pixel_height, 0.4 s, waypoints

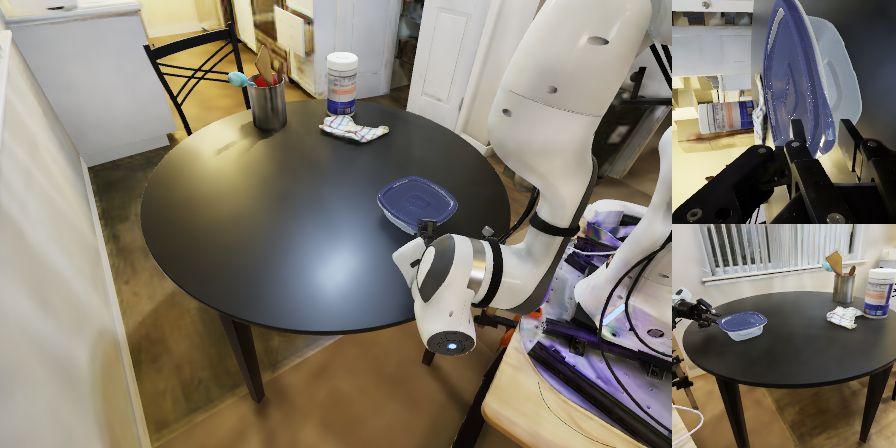R 207 569 580, 9 25 96, -3 97 -25, 31. Camera 631, 1 69 72, 100 -2 0

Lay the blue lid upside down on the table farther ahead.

R420231056497500499470
